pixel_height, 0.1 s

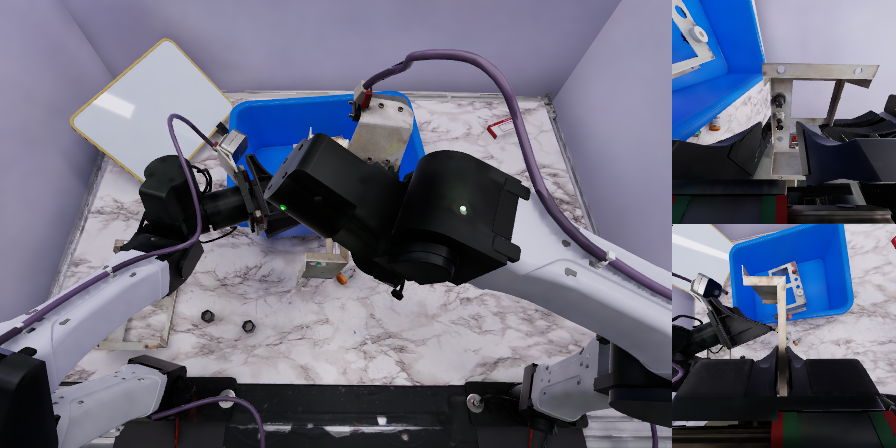R 15 416 247, -12 62 77, 99 17 1, 11. L -47 501 293, 91 11 40, 18 -98 -13, 56. Camera 715, 1 89 47, 100 -1 0

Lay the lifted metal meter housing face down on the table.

R345205299500500500489 L311203216503495500501
